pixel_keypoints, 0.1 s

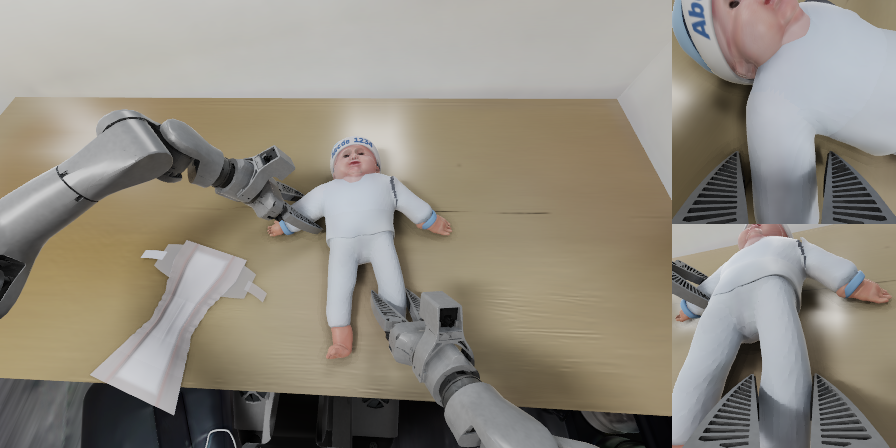R 113 150 623, -20 -27 94, 98 0 21, 63. L -66 -25 741, 57 28 77, 38 74 -55, 96. Camera 653, -4 -49 -87

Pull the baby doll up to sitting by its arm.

R581661499537610500572606498 L438459499482510502467462497
